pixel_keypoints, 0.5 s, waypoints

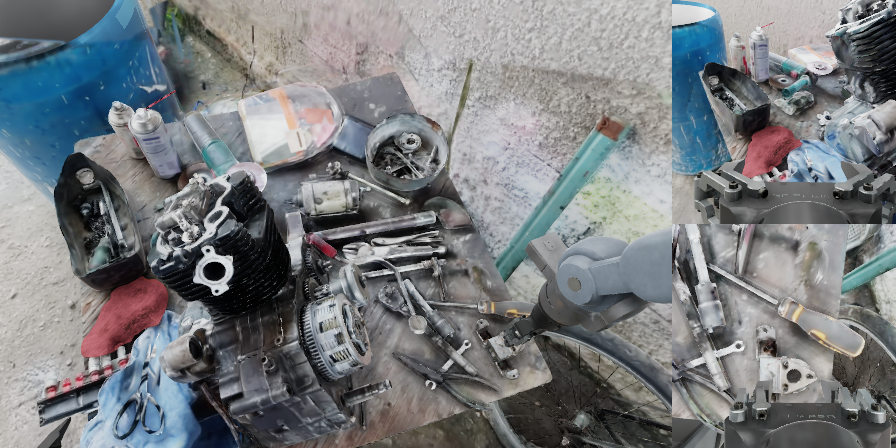R 332 206 854, -1 49 87, 93 -33 19, 53. L -398 245 626, 18 -40 90, 98 17 -12, 103. Camera 901, 0 -49 -87

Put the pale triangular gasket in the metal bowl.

R706642519664682517697663515
